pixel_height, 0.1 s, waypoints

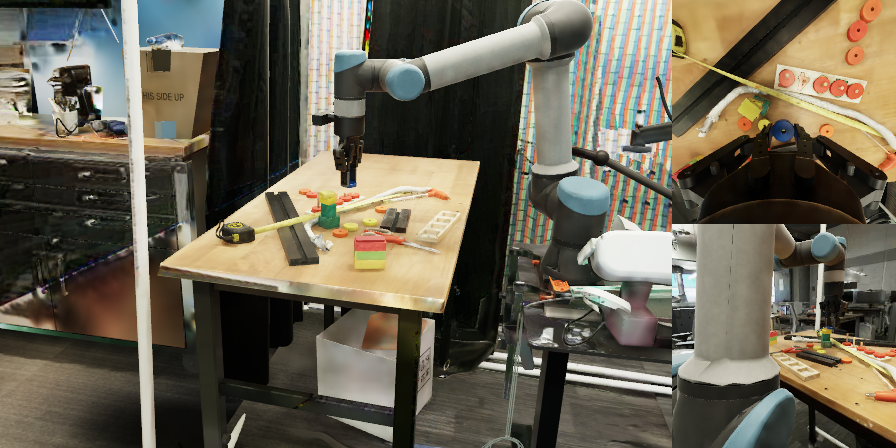R 34 381 1469, 0 100 0, 43 0 90, 33. Camera 497, 0 32 95, 100 -1 0

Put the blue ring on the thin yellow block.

R328175133500499499467
